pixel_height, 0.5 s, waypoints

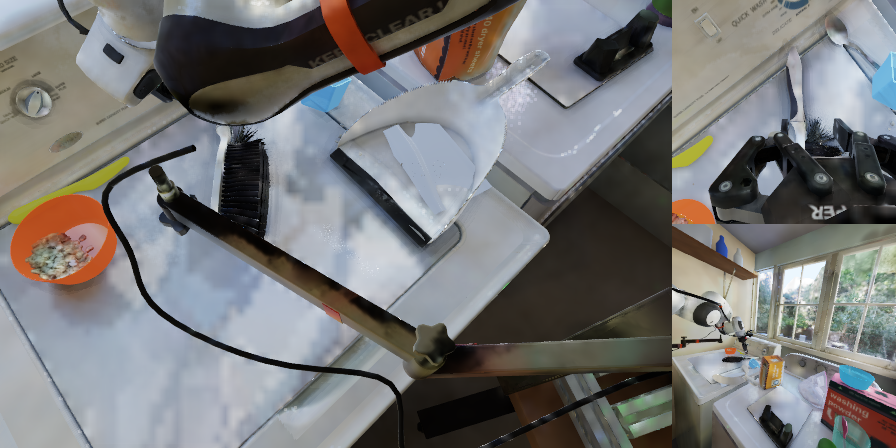R -157 446 417, 1 94 33, 100 -4 8, 54. Camera 533, 0 89 46, 100 0 0

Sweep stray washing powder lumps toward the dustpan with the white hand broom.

R214100089501496504501
